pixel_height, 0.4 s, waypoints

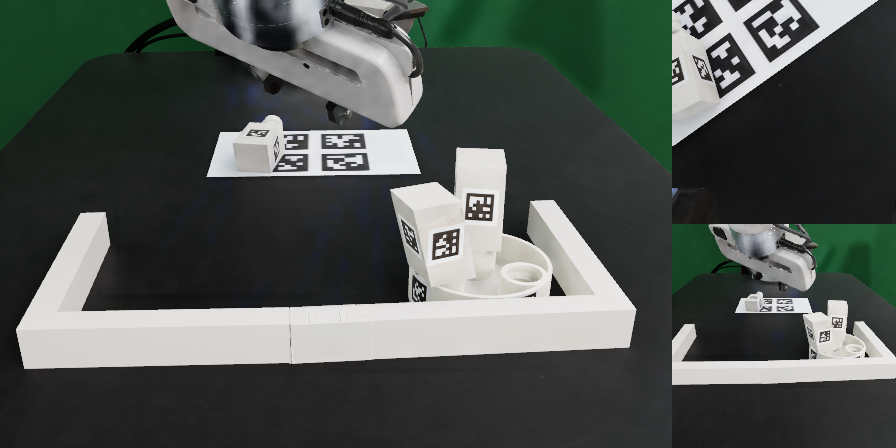R -26 189 625, 10 79 60, 84 25 -48, 49. Camera 305, 0 44 90, 100 1 0

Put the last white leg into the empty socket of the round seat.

R244111076538472459501
